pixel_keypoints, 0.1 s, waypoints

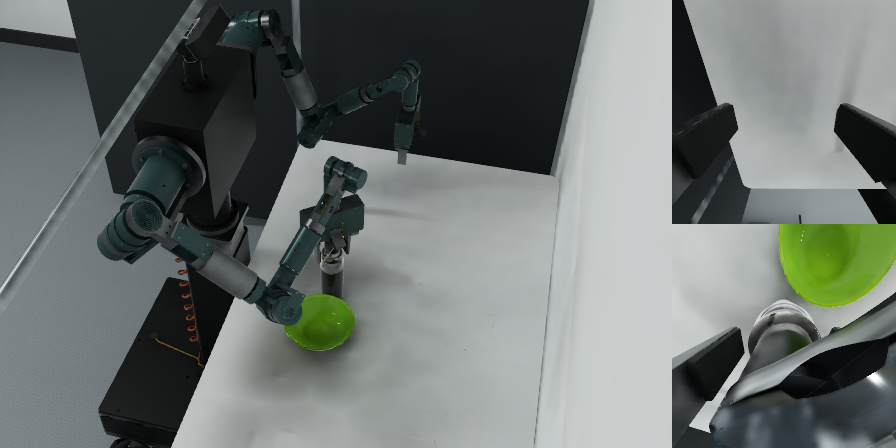R -10 71 2222, 0 71 70, -92 28 -29, 69. L 198 -211 2546, -1 70 71, -25 69 -68, 80. Camera 1785, 0 -71 -71

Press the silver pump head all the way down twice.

R496484495511530495482543496 L571342501
